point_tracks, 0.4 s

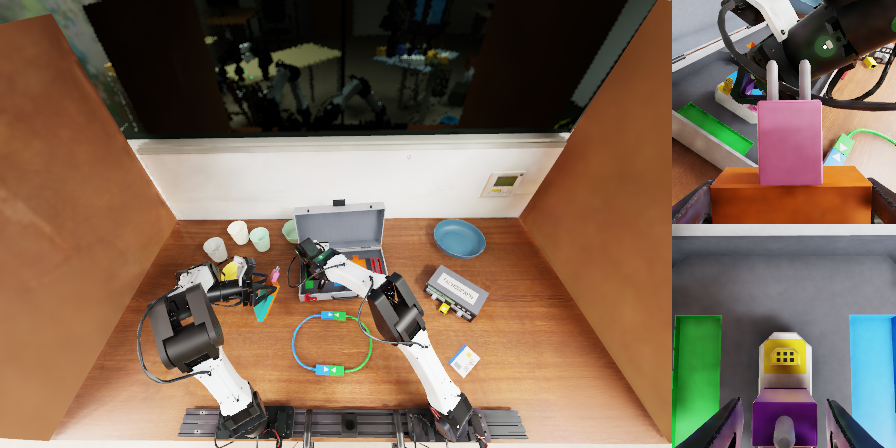R -50 173 959, -2 21 98, 100 -6 3, 37. L -208 188 817, 88 -6 46, 45 35 -82, 64. Camera 878, -2 -68 -74
0: (321.3, 269.3, 0.842)
1: (314.9, 271.1, 0.959)
2: (330.1, 270.1, 0.960)
10: (229.2, 290.3, 0.761)
11: (273.4, 290.9, 0.782)
12: (266.9, 276.5, 0.851)

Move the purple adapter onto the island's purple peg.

0: (321.3, 268.2, 0.836)
1: (314.5, 269.5, 0.952)
2: (330.1, 268.5, 0.954)
10: (229.2, 290.3, 0.761)
11: (271.7, 287.1, 0.799)
12: (268.5, 279.9, 0.834)
